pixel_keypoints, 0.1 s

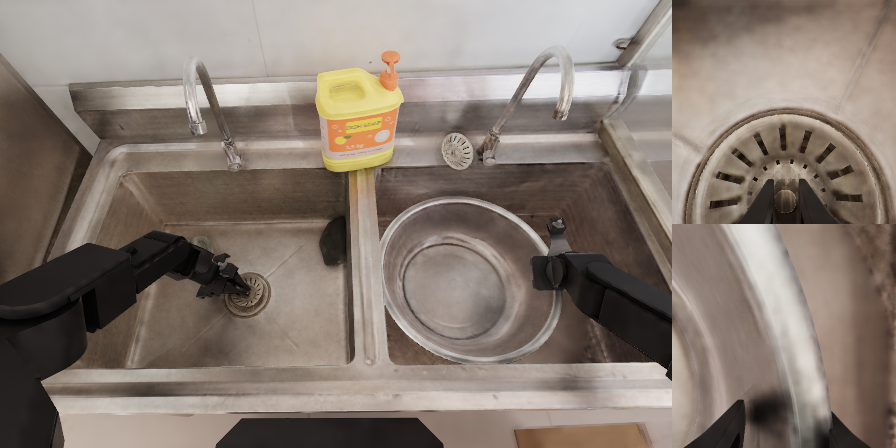R 451 109 782, 19 18 97, 98 -4 -19, 34. L -216 158 853, 71 49 50, -26 85 -47, 12. Camera 836, -2 -50 -87

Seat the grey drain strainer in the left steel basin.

R729571500693575499716574502 L365569510408609512411594508
